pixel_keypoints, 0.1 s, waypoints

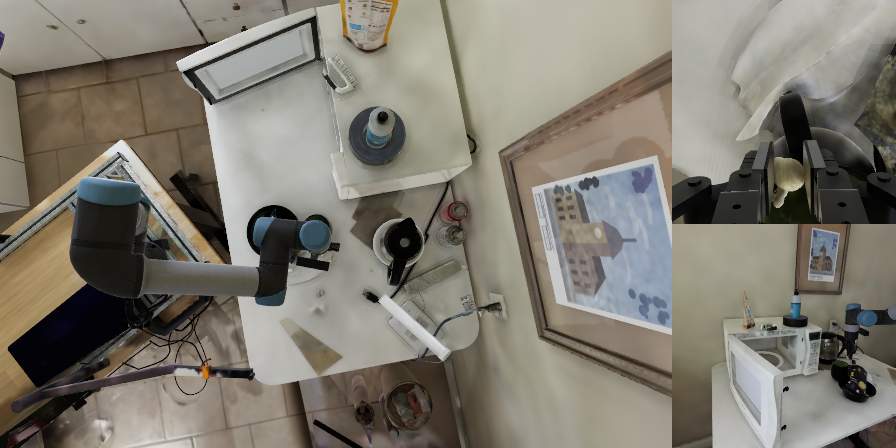R -53 68 1370, -1 14 99, -98 -19 2, 17. Camera 1525, 0 -6 -100

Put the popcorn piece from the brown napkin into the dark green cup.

R478503501486509502474506502
